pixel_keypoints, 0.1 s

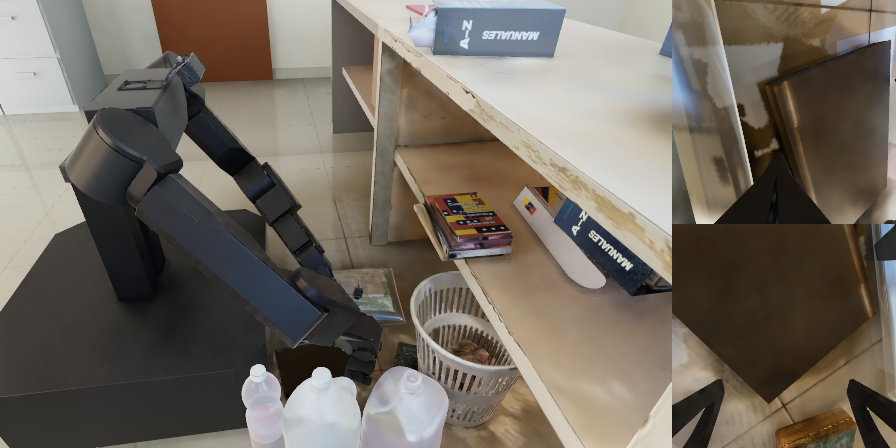R 66 357 1100, -4 55 83, 26 -80 54, 96. L -10 298 1214, 18 98 10, 0 10 -99, 0. Camera 573, 0 -83 -56

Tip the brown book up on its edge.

R530683506520739503530671507 L488597502496658503496655503
